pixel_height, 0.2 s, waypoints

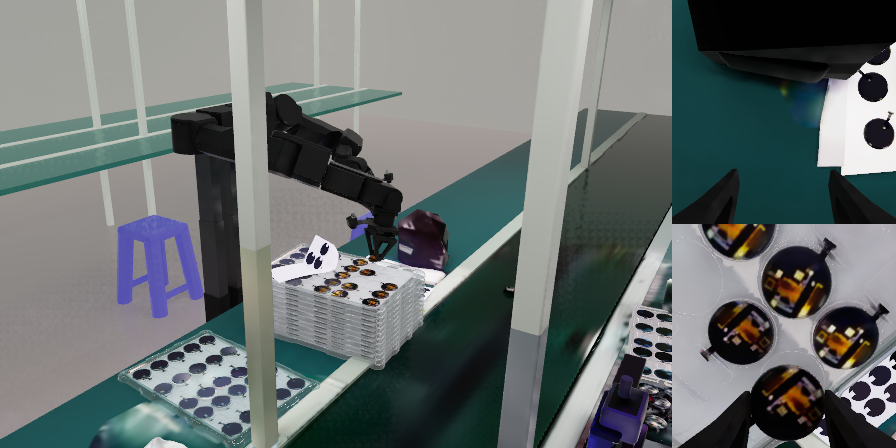R 112 664 1571, -19 98 -7, -29 1 96, 44. L 153 695 2051, 47 86 -21, -40 -1 -91, 56. Camera 861, 0 34 94, 100 0 0

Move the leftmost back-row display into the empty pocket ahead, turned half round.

R376257190500496502494 L379209166500500500501
